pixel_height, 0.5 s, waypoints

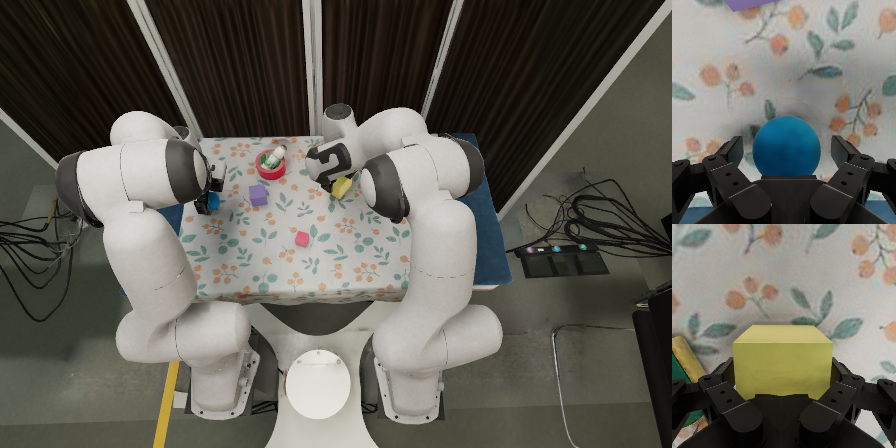R 11 1106 731, 0 100 0, -59 0 -81, 85. L -404 1113 657, -1 100 -1, -3 -1 -100, 85. Camera 1144, 0 89 46, 100 -1 0

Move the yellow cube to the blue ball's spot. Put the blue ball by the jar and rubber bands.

R337180039500500500500 L210200034500500500500
